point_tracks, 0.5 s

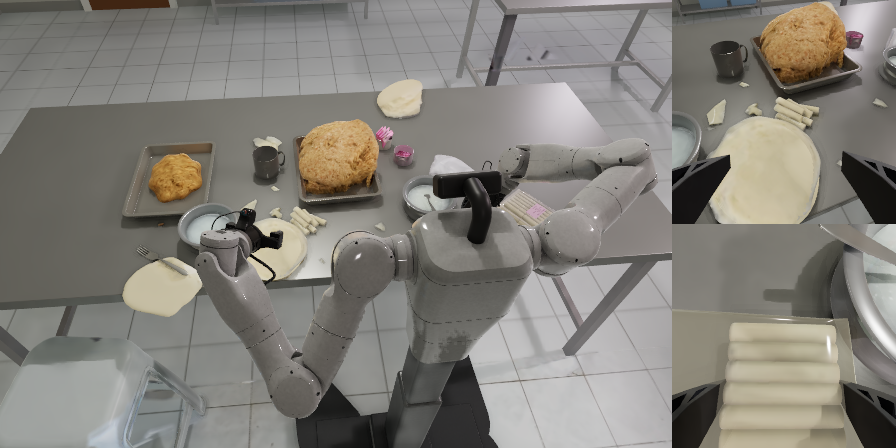R 437 -8 1459, -43 67 60, -23 -73 65, 76. L -192 18 1175, 21 -20 96, 97 18 -17, 90. Camera 1125, 0 -67 -75
0: (493.0, 195.5, 1.386)
1: (475.9, 232.5, 1.427)
2: (463.4, 211.2, 1.490)
10: (244.9, 241.3, 1.060)
11: (283.1, 234.6, 1.166)
12: (243.9, 226.8, 1.185)

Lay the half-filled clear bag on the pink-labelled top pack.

0: (498.9, 189.6, 1.365)
1: (481.1, 227.0, 1.406)
2: (468.5, 206.2, 1.467)
